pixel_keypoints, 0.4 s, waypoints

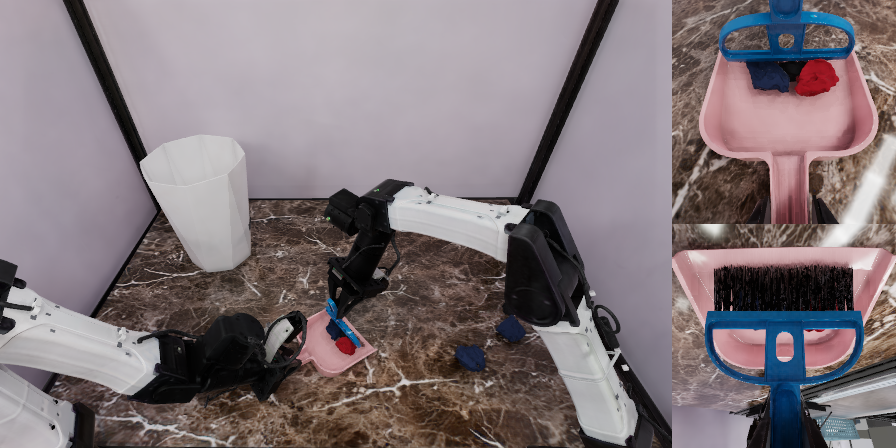R 5 165 677, -38 86 33, 61 51 -61, 17. L -85 260 666, 60 21 77, 61 51 -61, 23. Camera 676, -1 -76 -65

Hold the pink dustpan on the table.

R541522470510599460517610473 L403715495463696498457685477
